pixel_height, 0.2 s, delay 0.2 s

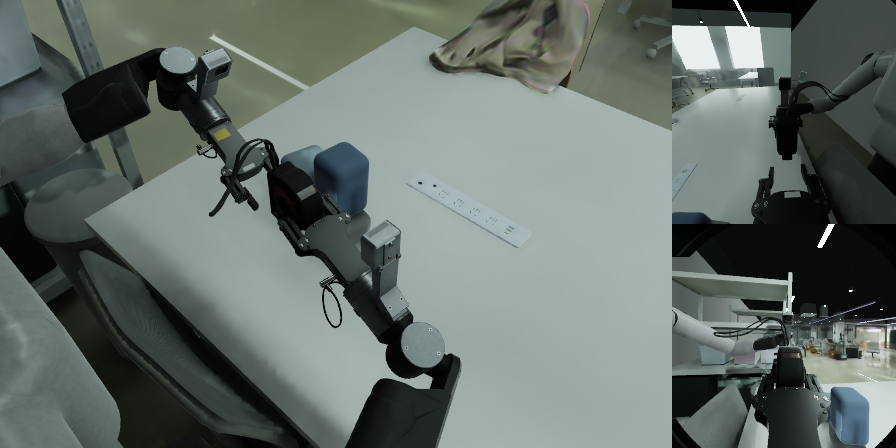R -55 532 537, -61 -34 72, 76 0 65, 42. L -109 576 604, 61 35 -71, -76 0 -65, 51. Camera 853, 0 73 68, 100 0 0

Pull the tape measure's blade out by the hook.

R299203321500500500458 L274201270500500500499
